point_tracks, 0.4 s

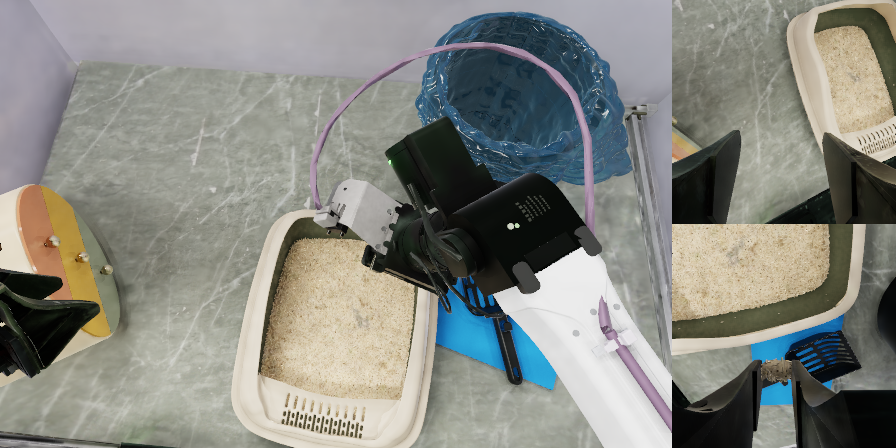R 100 54 570, -27 18 95, 34 -90 27, 23. L -278 72 466, 52 -48 70, 85 33 -41, 60. Camera 770, 0 -34 -94
0: (467.9, 255.8, 0.456)
1: (410.8, 282.9, 0.564)
2: (420.7, 251.3, 0.575)
10: (-69.6, 378.3, 0.382)
11: (89.5, 309.7, 0.450)
12: (42.1, 279.2, 0.482)

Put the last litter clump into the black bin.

0: (551.3, 226.7, 0.383)
1: (438.9, 227.0, 0.478)
2: (446.9, 211.4, 0.484)
10: (-69.9, 378.0, 0.381)
11: (89.4, 309.5, 0.450)
12: (41.7, 278.8, 0.482)
